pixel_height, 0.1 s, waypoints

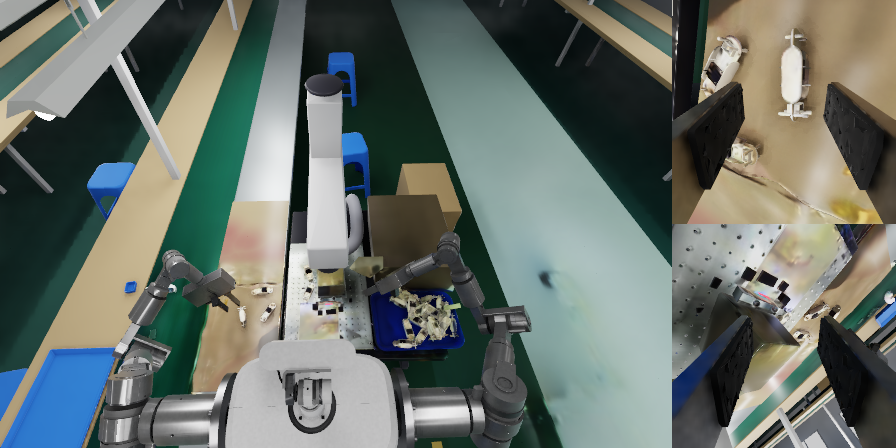R 124 1050 542, -66 75 1, -59 -52 -62, 37. L -405 1190 549, 42 90 -10, -89 38 -27, 46. Camera 1262, 0 78 63, 100 0 0

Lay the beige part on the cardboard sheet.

done
